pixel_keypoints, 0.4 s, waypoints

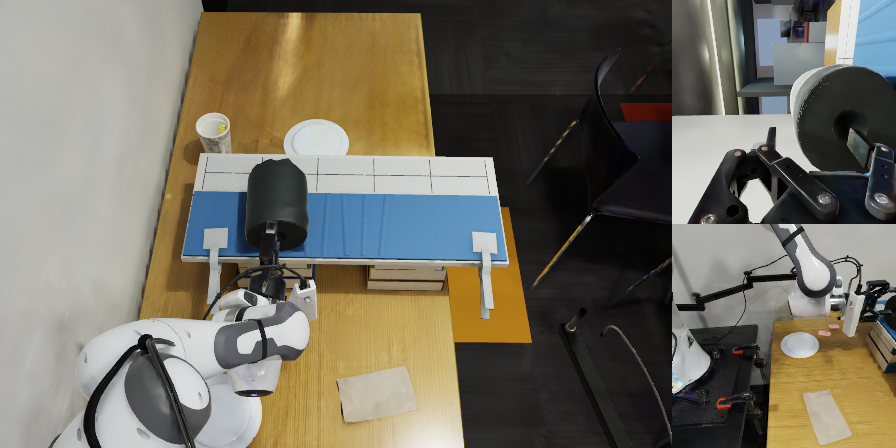R -130 20 1306, 6 -84 55, -1 55 84, 78. Camera 1369, 0 -56 -83

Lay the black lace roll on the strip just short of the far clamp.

R434563528438473531441508525
